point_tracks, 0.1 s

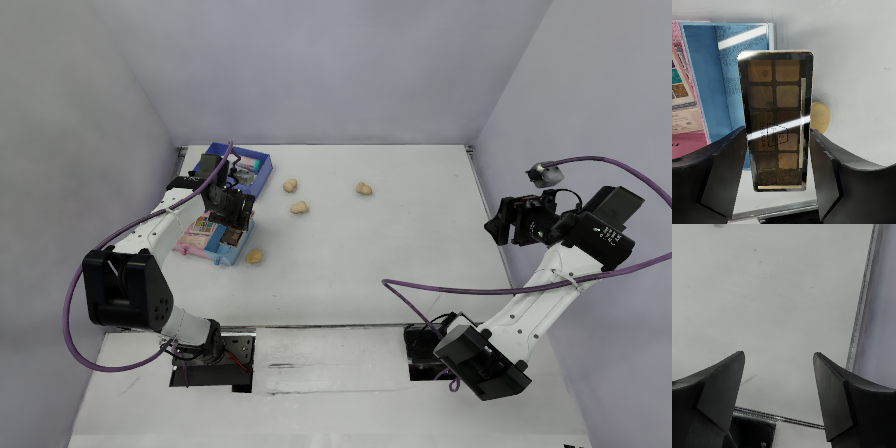R 373 -5 660, -19 -39 90, 97 -19 12, 61. L -286 1 850, 9 16 98, 96 24 -13, 52. Camera 855, 2 -52 -86
0: (547.0, 246.2, 0.552)
1: (485.7, 225.3, 0.655)
2: (518.4, 218.5, 0.665)
10: (216.9, 216.9, 0.732)
11: (248.7, 227.3, 0.845)
12: (225.8, 221.3, 0.854)

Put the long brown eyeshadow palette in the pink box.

0: (546.9, 246.2, 0.552)
1: (485.6, 225.2, 0.655)
2: (518.4, 218.5, 0.665)
10: (198.6, 212.3, 0.728)
11: (227.5, 220.1, 0.844)
12: (217.7, 217.2, 0.848)
